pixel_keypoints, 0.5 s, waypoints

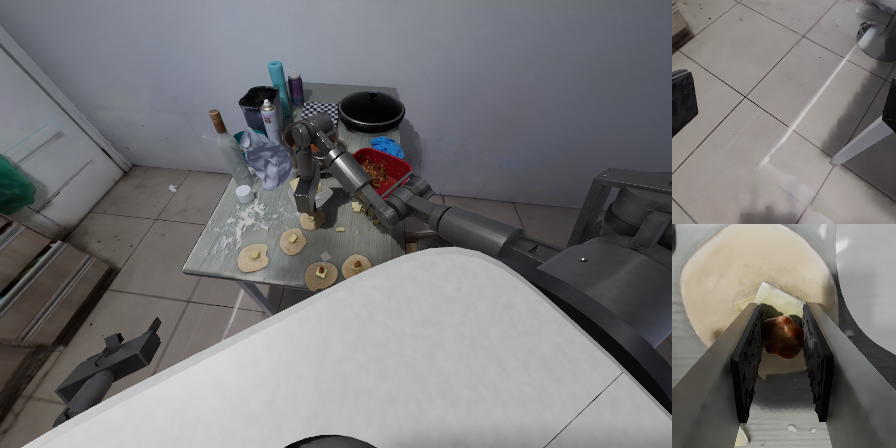R -89 -49 856, 1 58 81, 14 -81 57, 19. L -586 317 678, -34 -18 92, 89 -37 26, 94. Base. Head -27 55. Camera 715, 0 -57 -82

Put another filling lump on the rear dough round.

R472449508475490502477474512 L282703500325645500282674500 B500500500
